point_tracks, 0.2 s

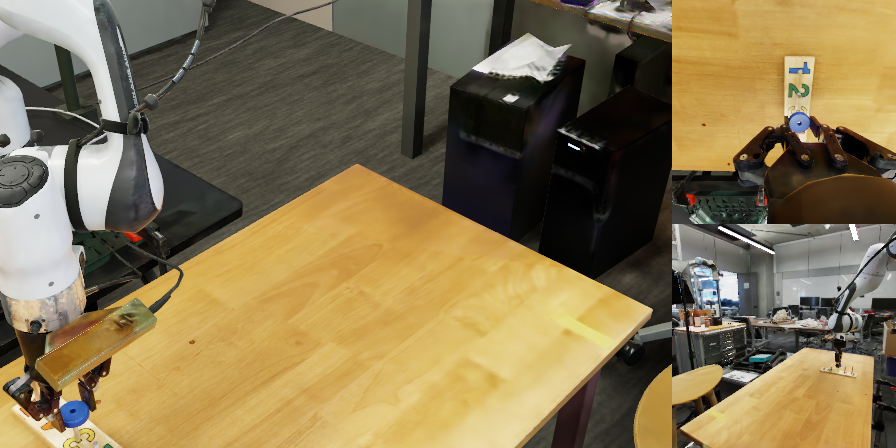R -323 230 1117, 1 81 59, -66 45 -60, 38. Camera 898, 0 -81 -58
0: (54.4, 339.8, 1.046)
1: (92.3, 398.1, 1.135)
2: (53.0, 425.0, 1.100)

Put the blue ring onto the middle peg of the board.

0: (54.8, 347.8, 1.049)
1: (86.6, 409.3, 1.132)
2: (58.6, 428.7, 1.107)
